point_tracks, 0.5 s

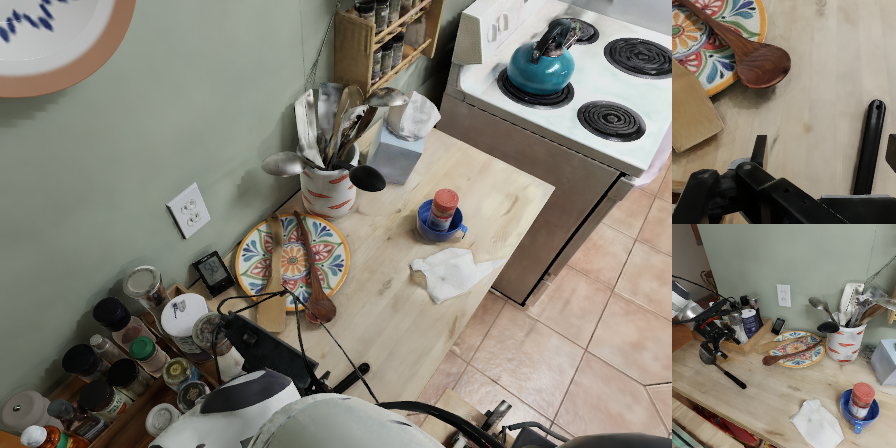R -53 249 769, 37 -6 93, 85 43 -31, 86. Camera 866, 0 -59 -81
0: (272.3, 389.9, 0.658)
1: (282.6, 346.4, 0.786)
2: (331.2, 377.9, 0.752)

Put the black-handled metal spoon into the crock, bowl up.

0: (198.2, 464.2, 0.601)
1: (240.4, 407.4, 0.726)
2: (276.4, 462.0, 0.677)
